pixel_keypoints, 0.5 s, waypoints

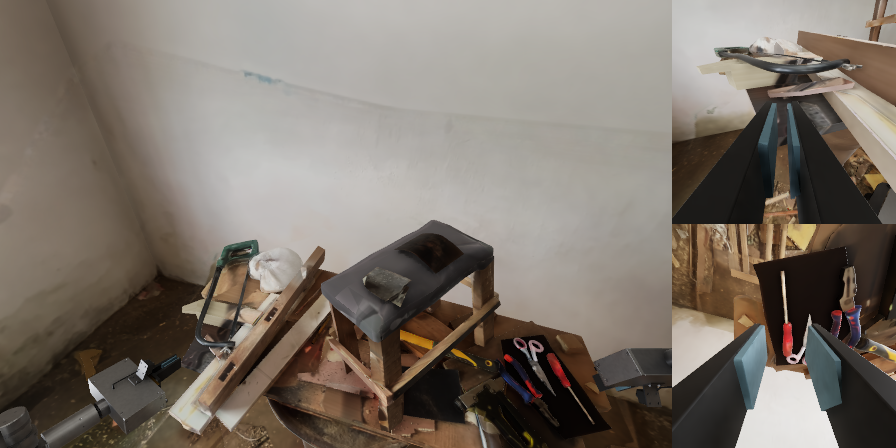R 565 325 659, -8 62 78, -100 -3 -7, 30. L -402 345 791, 54 -24 81, 83 32 -46, 7. Base. Camera 769, 1 -82 -57

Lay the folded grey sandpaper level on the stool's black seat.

R822710500782735499763735499 L287757500343713498335703502 B505524479
